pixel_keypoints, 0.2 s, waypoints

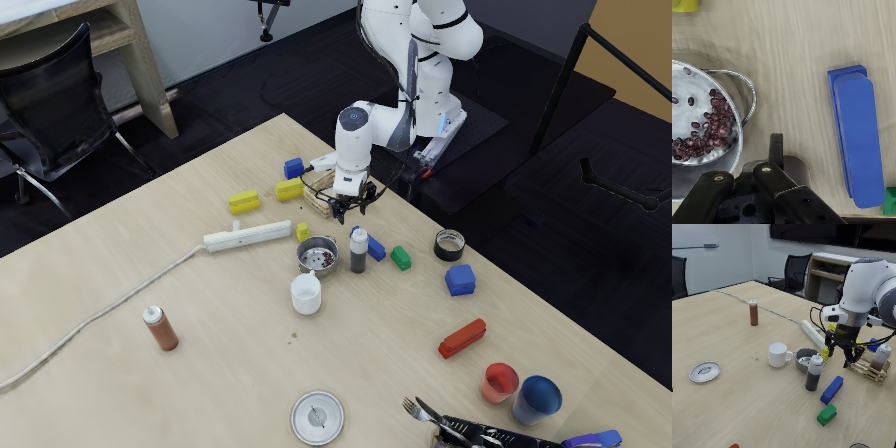R 45 -22 1334, 0 64 77, 87 -38 31, 66. Camera 1122, 0 -65 -76

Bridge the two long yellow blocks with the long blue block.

R530451506518505502537485507
